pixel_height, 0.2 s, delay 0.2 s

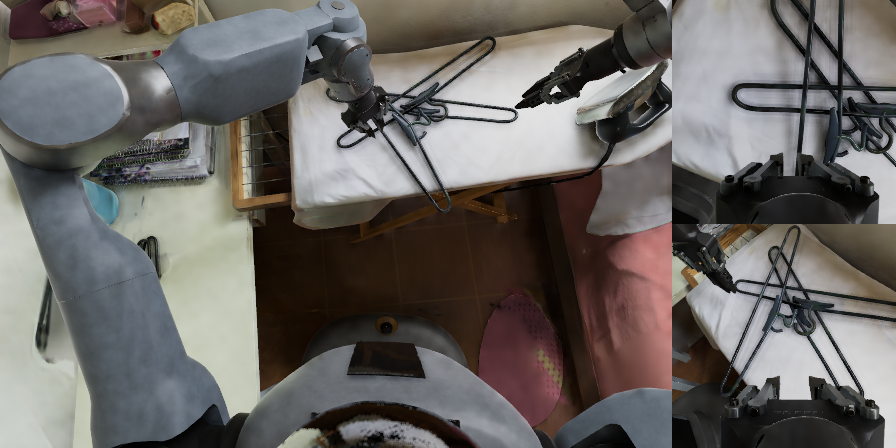R 260 701 390, -53 85 6, 54 28 79, 31. L -3 785 381, 20 98 -2, 81 -15 57, 16. Camera 869, -11 97 24, 99 11 0

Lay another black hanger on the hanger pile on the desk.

R524100168500500500501 L384130085502505502501
